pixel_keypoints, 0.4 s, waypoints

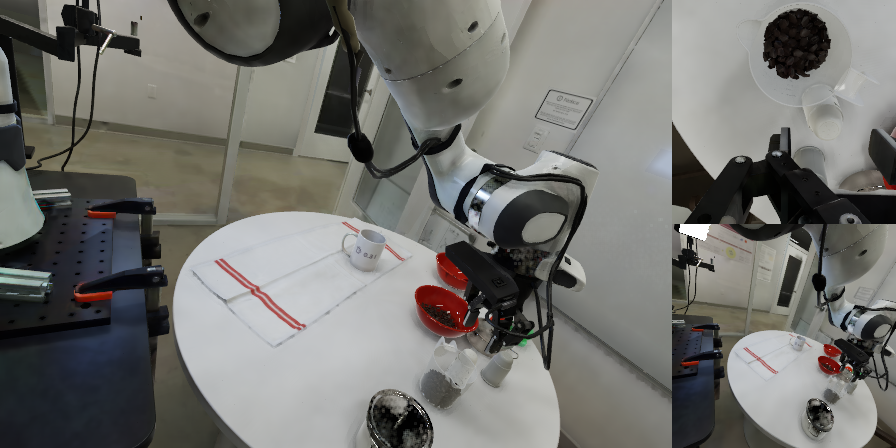R 267 207 613, -18 87 46, -27 -49 83, 61. Camera 494, 28 -86 -42

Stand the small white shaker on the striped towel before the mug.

R655628574647718577624672564
